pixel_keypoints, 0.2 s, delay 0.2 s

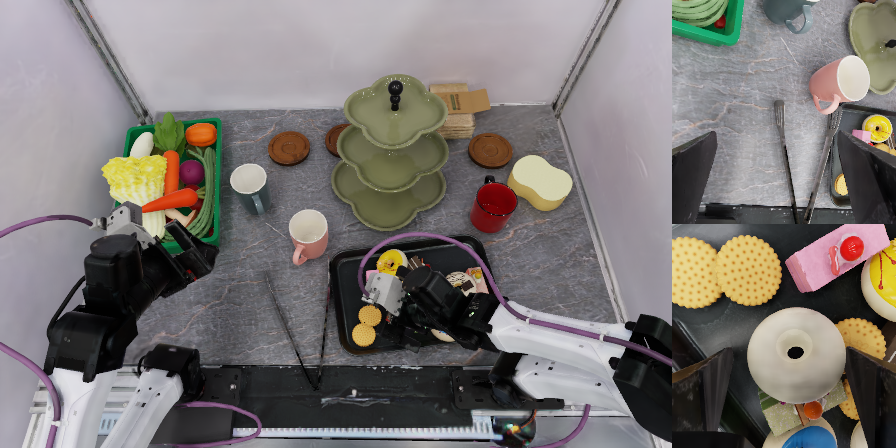R 135 179 936, -49 6 87, 34 -91 25, 87. L -255 62 798, 11 -44 89, 85 -42 -32, 92. Camera 940, -5 -50 -86

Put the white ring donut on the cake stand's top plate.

R606639501558664502572594500 L324613500
